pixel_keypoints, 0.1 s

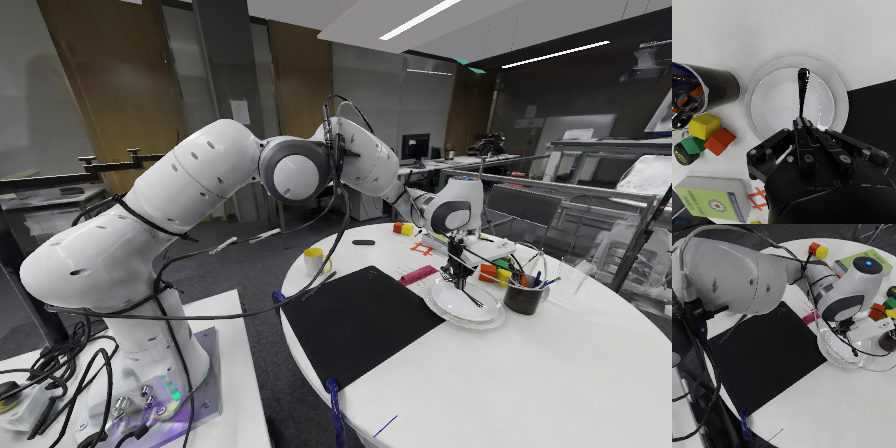R 389 192 709, 17 91 37, -96 25 -16, 5. Camera 538, -3 -93 -37

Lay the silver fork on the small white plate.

R628553522629597525625600526
